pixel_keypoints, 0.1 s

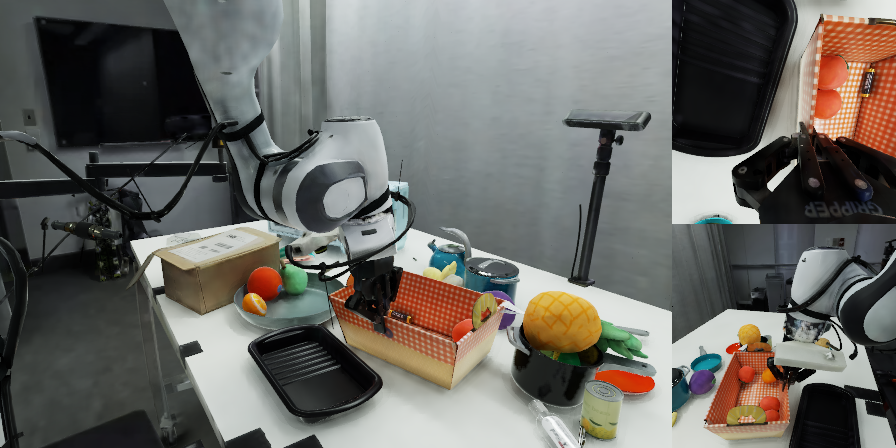R 75 167 702, 17 90 41, 65 -41 64, 6. Camera 421, -2 -97 -25

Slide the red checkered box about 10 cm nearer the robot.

R526559489533658491541646486
